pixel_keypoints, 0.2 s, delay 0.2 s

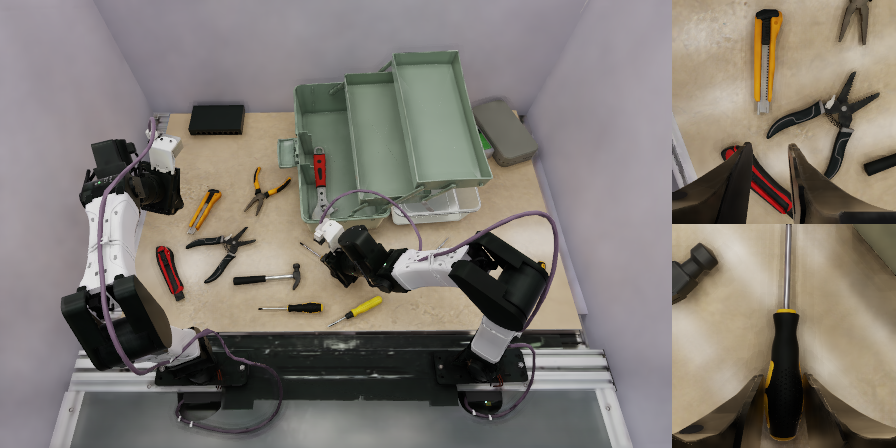R 2 108 1027, -58 -3 82, 59 -70 40, 26. L -368 -53 928, 16 -16 97, 97 23 -12, 28. Camera 972, 0 -48 -88

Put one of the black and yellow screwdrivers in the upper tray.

R533568466500565475505555465 L306475500350470500328462500
